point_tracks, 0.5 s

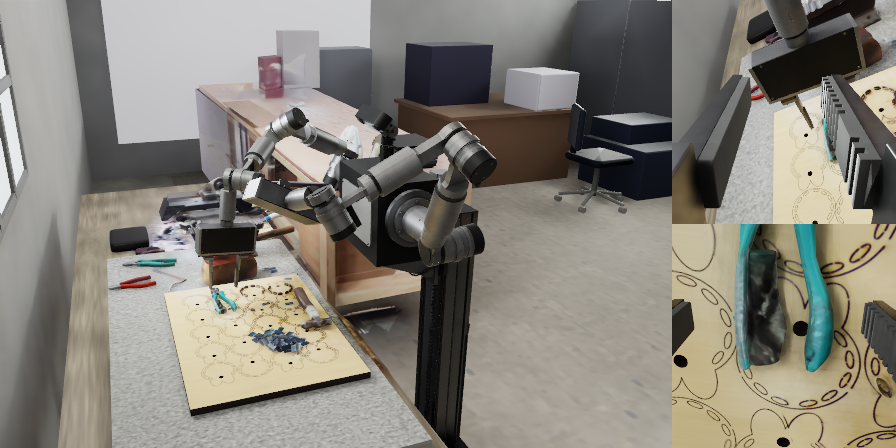R -318 168 1723, -10 95 29, 90 -4 43, 66. L -171 -39 1411, -47 5 88, 84 34 43, 27. Base. Head 0 51. Camera 835, 0 -94 -34
0: (225.8, 243.6, 1.688)
1: (208.6, 284.8, 1.704)
2: (238.4, 282.4, 1.742)
10: (282.6, 203.0, 1.305)
11: (271.3, 210.7, 1.421)
12: (253.1, 203.4, 1.401)
base: (0.000, 0.000, 0.000)
head: (-0.001, 0.899)

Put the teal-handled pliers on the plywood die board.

0: (226.0, 237.1, 1.682)
1: (208.9, 278.5, 1.699)
2: (238.6, 276.3, 1.736)
10: (282.6, 203.1, 1.305)
11: (271.0, 210.7, 1.421)
12: (253.3, 203.6, 1.401)
head: (0.000, 0.897)
